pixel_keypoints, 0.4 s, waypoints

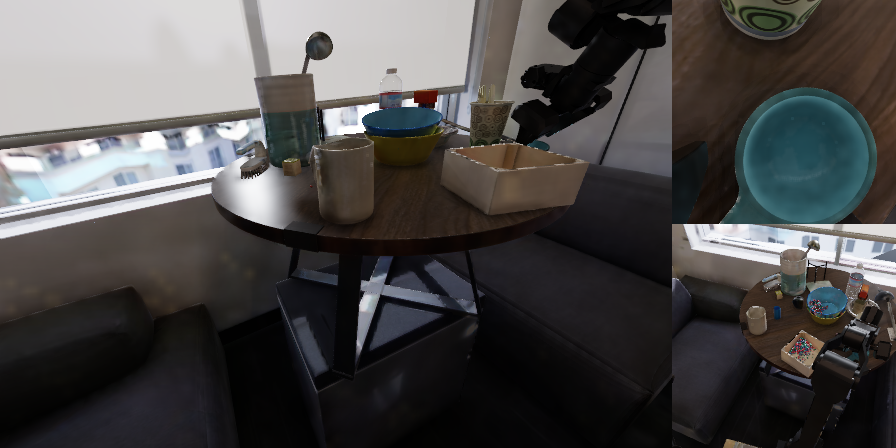R 403 -174 546, -3 51 86, 89 -38 26, 85. Camera 175, -6 -88 -47

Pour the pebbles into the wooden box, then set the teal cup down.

R779215378698337398738313407
